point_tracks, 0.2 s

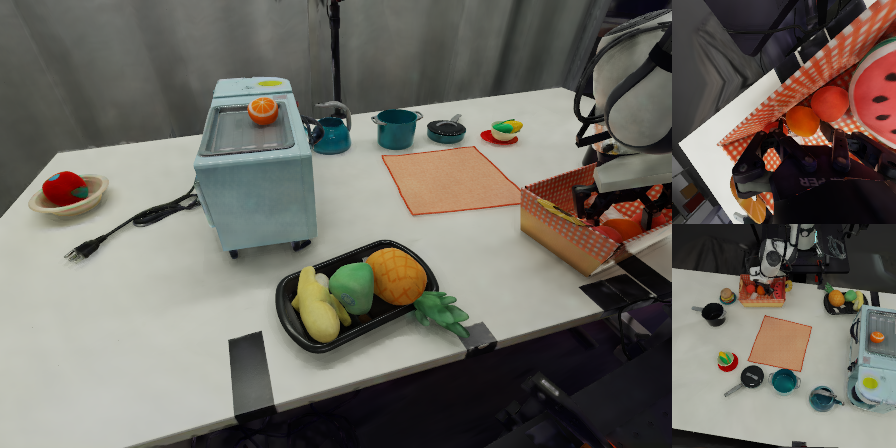R 520 7 602, 36 80 48, -89 13 44, 69. Camera 437, -3 -78 -63
0: (624.7, 170.4, 0.544)
1: (652.1, 224.8, 0.583)
2: (590.2, 230.9, 0.622)

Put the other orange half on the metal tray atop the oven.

0: (626.6, 171.7, 0.542)
1: (653.4, 226.6, 0.581)
2: (591.3, 232.2, 0.620)
